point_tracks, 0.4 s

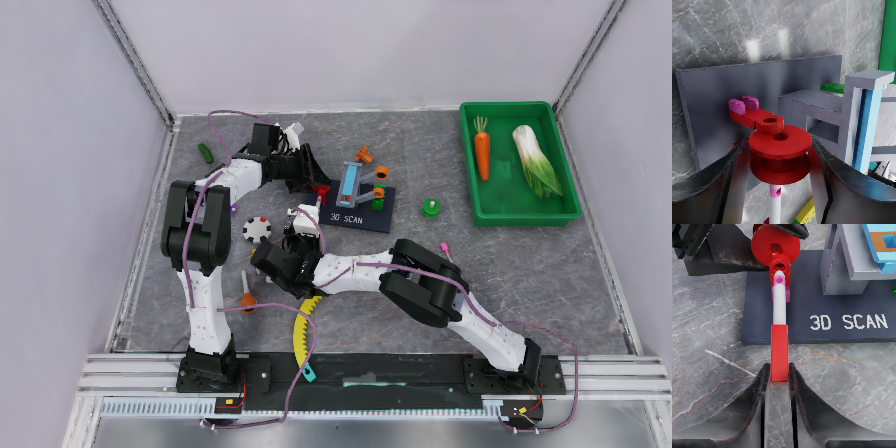R -57 13 1016, 19 -72 66, 98 15 -12, 12. L -36 -101 1062, 72 -4 69, 66 -24 -71, 43. Camera 948, -4 -48 -88
0: (300.0, 269.2, 0.937)
1: (305.9, 228.4, 1.018)
2: (318.8, 230.4, 1.014)
10: (282.7, 182.1, 0.980)
11: (329.7, 179.7, 1.040)
12: (313.6, 187.4, 1.085)

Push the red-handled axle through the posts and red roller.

0: (300.0, 269.3, 0.937)
1: (307.0, 228.6, 1.018)
2: (317.7, 230.3, 1.015)
10: (285.0, 185.8, 0.990)
11: (329.3, 183.9, 1.056)
12: (316.9, 189.5, 1.091)
